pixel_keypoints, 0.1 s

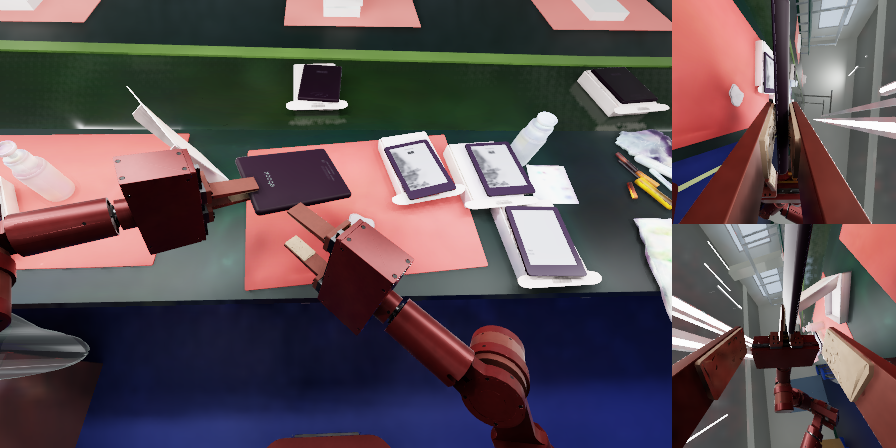R -50 9 386, -74 -59 32, -19 64 75, 60. L -129 -51 424, 84 -26 48, 26 -58 -77, 8. Base. Head 0 60. Camera 560, 3 -50 -87

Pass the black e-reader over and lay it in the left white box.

R535599506469483514463535505 L312484498406447508405459494 B500500500 E500500
